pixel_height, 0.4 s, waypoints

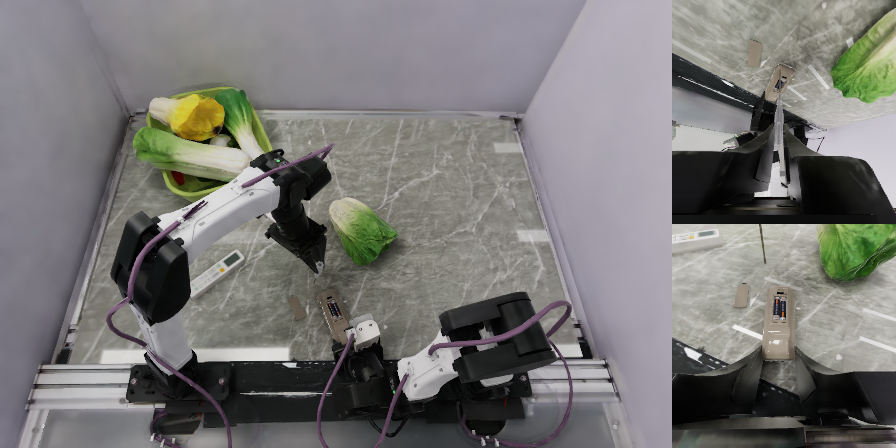R 49 951 283, -38 32 87, 92 0 40, 49. L -21 807 391, 16 98 -14, 69 -1 72, 14. Camera 969, 2 86 51, 100 -3 0

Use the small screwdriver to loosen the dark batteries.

R346338018500500500489 L325271152488499493486
